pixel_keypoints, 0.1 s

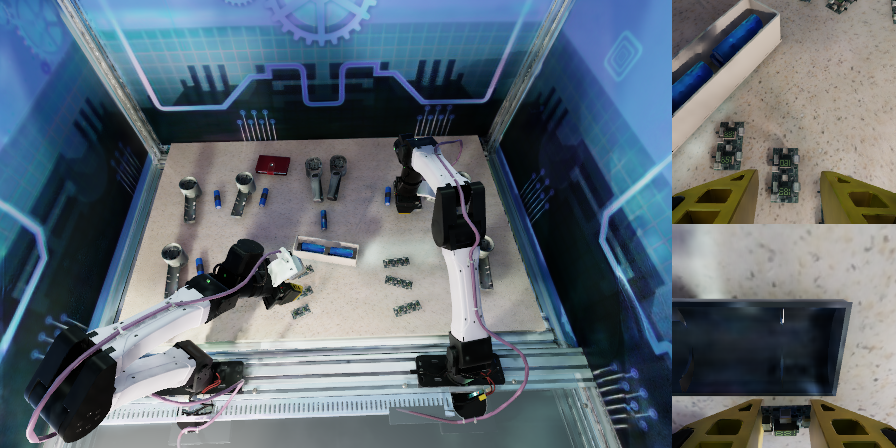R 201 -54 1081, -3 55 84, 2 84 -55, 24. L -101 144 868, 67 9 74, 44 76 -48, 35. Camera 901, 0 -54 -84

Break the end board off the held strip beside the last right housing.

R574438504565468502566483506 L419590500463599502456575498
